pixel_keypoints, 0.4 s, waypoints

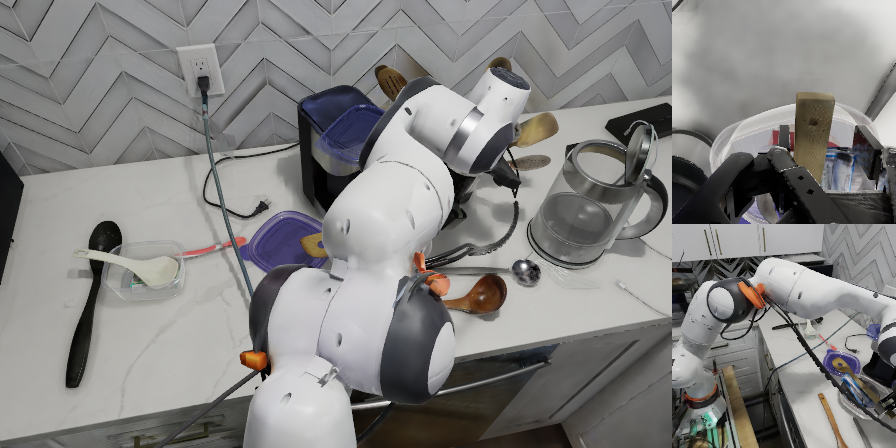R 191 -7 1004, -22 64 73, 28 76 -58, 50. Camera 865, 0 -62 -78

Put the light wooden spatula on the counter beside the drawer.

R613440515585479516598520514
